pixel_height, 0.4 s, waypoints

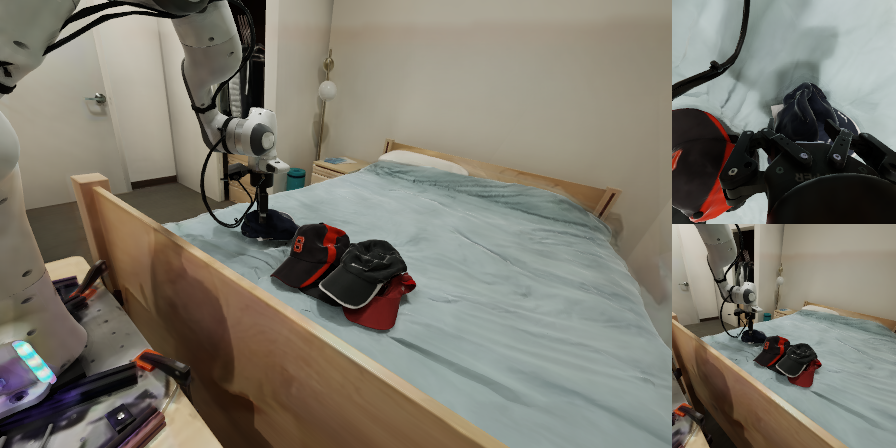R -204 407 847, 2 100 -6, -33 6 94, 88. Camera 482, 6 42 91, 99 -14 0

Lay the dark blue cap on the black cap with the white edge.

R261217079500500500500
